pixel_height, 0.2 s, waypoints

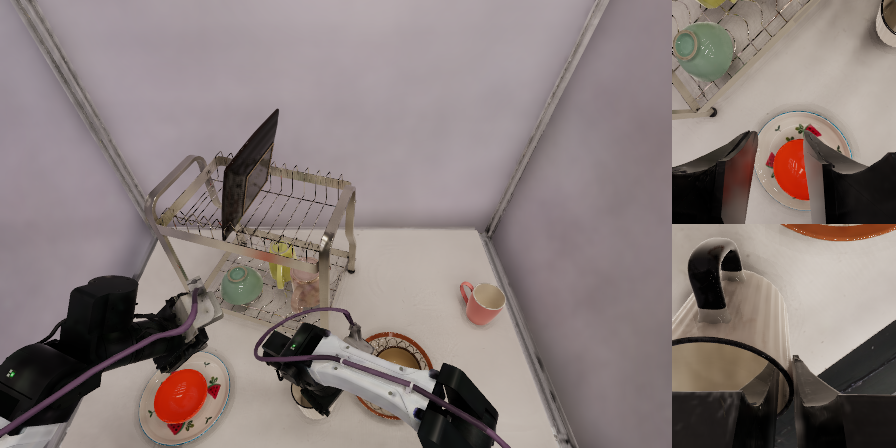R -26 779 218, 24 96 12, 70 -9 -70, 7. L -248 579 277, 51 66 55, 53 27 -81, 32. Camera 877, 0 72 69, 100 0 0

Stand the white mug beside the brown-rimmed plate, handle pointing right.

R355381169528514509493 L201334299500500500501
